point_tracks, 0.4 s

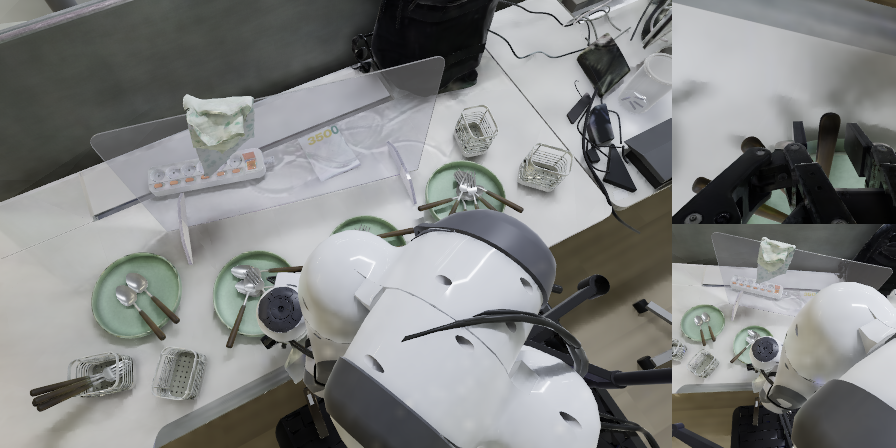R -99 235 968, -5 31 95, -78 58 -23, 36. Camera 1039, 0 -38 -92
0: (289.4, 322.2, 0.854)
1: (302.3, 319.4, 0.974)
2: (282.6, 335.0, 0.962)

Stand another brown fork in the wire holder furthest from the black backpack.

0: (289.4, 323.5, 0.861)
1: (301.3, 320.6, 0.981)
2: (281.5, 336.0, 0.968)
